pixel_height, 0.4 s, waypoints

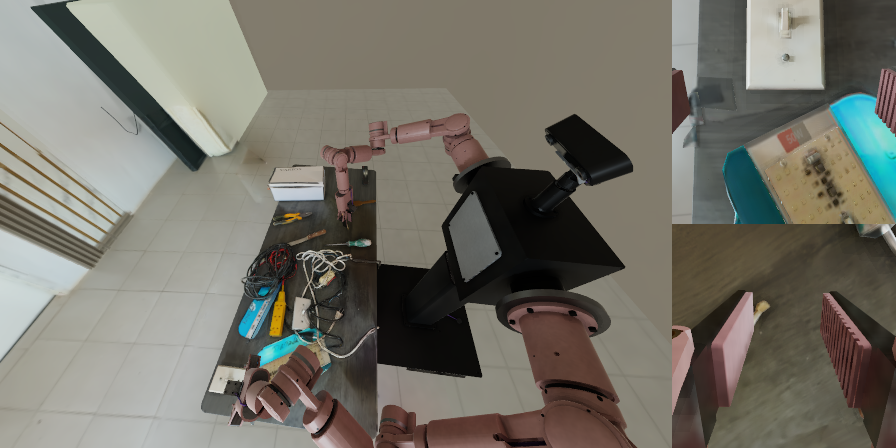R 54 783 605, 12 99 -10, -62 0 -79, 32. L -268 739 -13, -50 86 6, 11 0 99, 80. Camera 865, 0 80 60, 100 0 0

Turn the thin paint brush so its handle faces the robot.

R343207081508564506501 L242385126500500500501
